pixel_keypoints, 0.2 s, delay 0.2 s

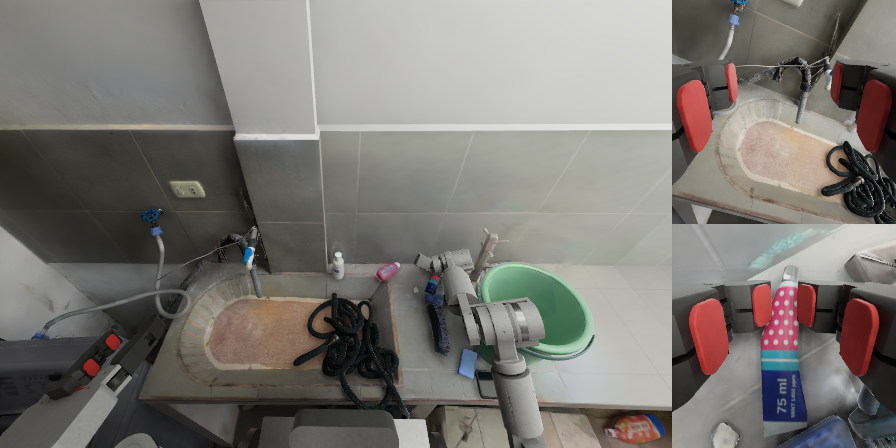R 465 213 1312, 35 19 92, 83 38 -40, 26. L -487 261 706, 1 -41 91, 95 -30 -14, 106. Camera 1109, -2 -70 -71

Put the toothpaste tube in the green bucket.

R603567493601569490606571497 L263726502322652502278671502
